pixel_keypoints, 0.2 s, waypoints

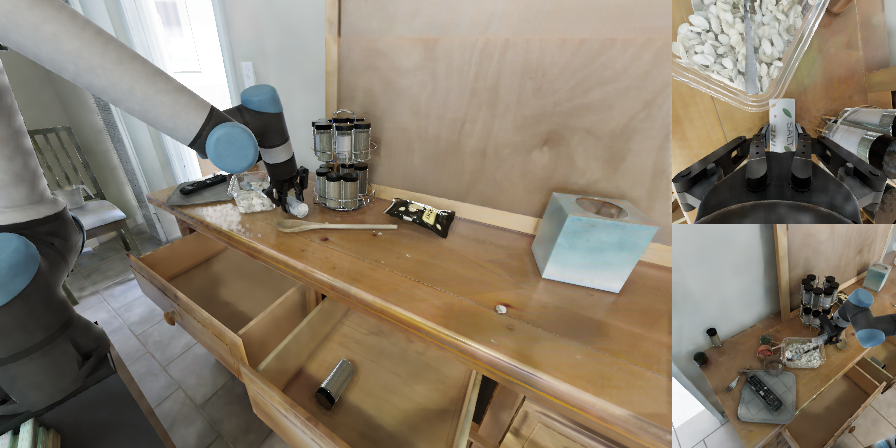R -120 -58 752, 11 68 72, 72 -56 42, 38. Camera 337, -2 -88 -48

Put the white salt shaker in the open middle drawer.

R447414490456471502461465481
